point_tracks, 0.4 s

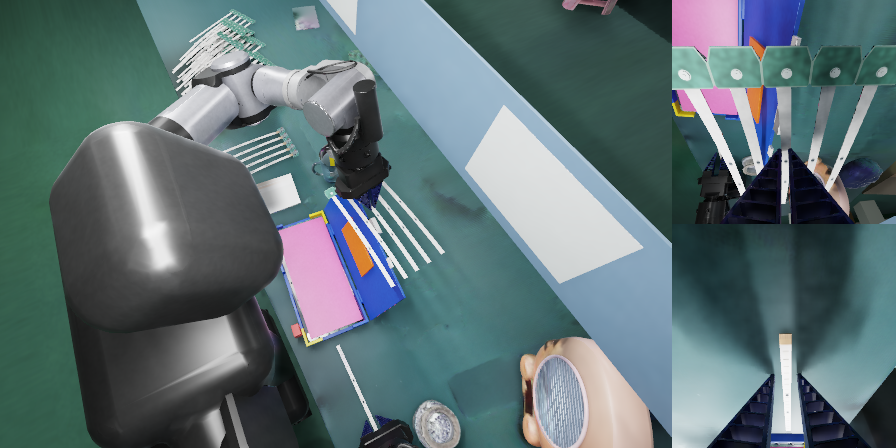R 91 491 826, -13 15 98, -90 39 -18, 25. L 80 -44 762, 23 56 80, 83 -55 14, 9. Camera 969, 0 -42 -91
0: (386.2, 446.0, 0.709)
1: (380.8, 417.3, 0.830)
2: (364.7, 426.3, 0.822)
10: (362.2, 168.8, 0.666)
11: (376.0, 201.5, 0.764)
12: (365.8, 208.3, 0.759)

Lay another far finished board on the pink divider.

0: (386.3, 446.1, 0.709)
1: (381.0, 417.1, 0.830)
2: (364.5, 426.4, 0.822)
10: (331.9, 177.1, 0.671)
11: (348.6, 211.6, 0.765)
12: (341.1, 215.9, 0.762)
